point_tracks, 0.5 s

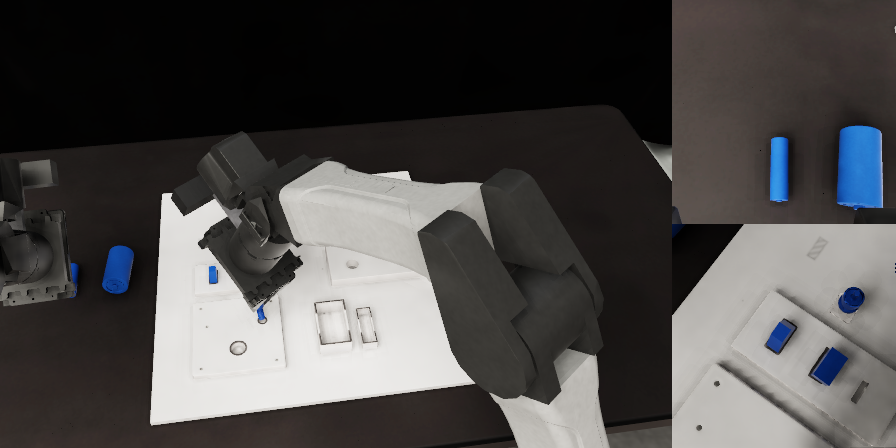R -97 97 827, -34 36 87, 72 -49 49, 10. L -342 84 816, -13 4 99, 98 -13 14, 26. Camera 706, 0 -70 -71
0: (284.4, 274.2, 0.723)
1: (248.0, 309.6, 0.820)
2: (266.9, 296.4, 0.835)
10: (22.0, 299.3, 0.697)
11: (74.2, 290.0, 0.819)
12: (35.0, 295.5, 0.813)

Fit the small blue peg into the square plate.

0: (285.8, 278.1, 0.727)
1: (253.3, 311.2, 0.827)
2: (265.9, 302.4, 0.836)
10: (22.0, 299.5, 0.697)
11: (74.2, 290.3, 0.819)
12: (35.1, 295.9, 0.812)
